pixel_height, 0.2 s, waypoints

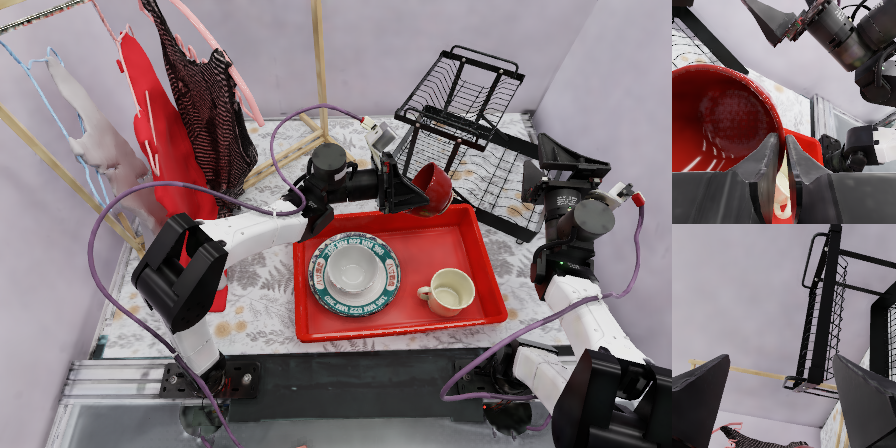R 373 557 486, 18 -14 97, 14 98 12, 85. L 150 589 416, 99 -1 12, 10 -51 -86, 7. Camera 850, -2 86 52, 100 3 0

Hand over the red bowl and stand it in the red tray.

R573150296500531498499 L418194276518509511493
